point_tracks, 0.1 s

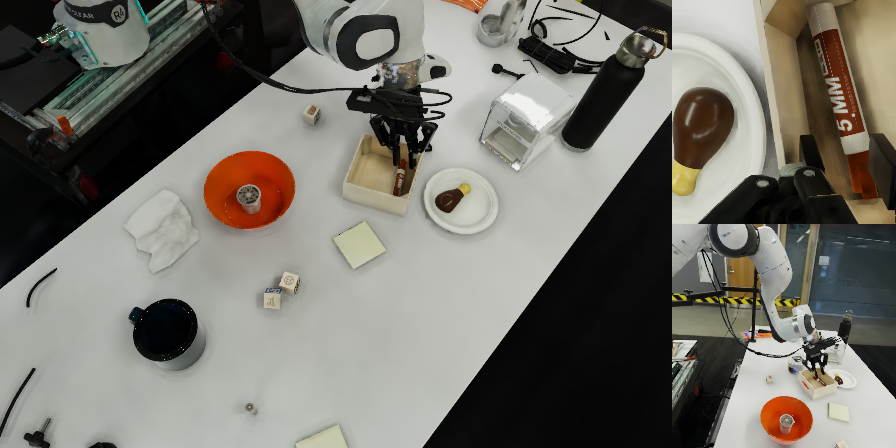R 139 -128 1024, 12 79 60, -84 -24 48, 30. Camera 903, 1 -46 -89
0: (401.9, 105.8, 0.952)
1: (416.0, 163.0, 1.012)
2: (393.6, 158.6, 1.036)

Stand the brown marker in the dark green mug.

0: (402.4, 106.3, 0.955)
1: (410.0, 162.1, 1.021)
2: (401.1, 160.5, 1.031)
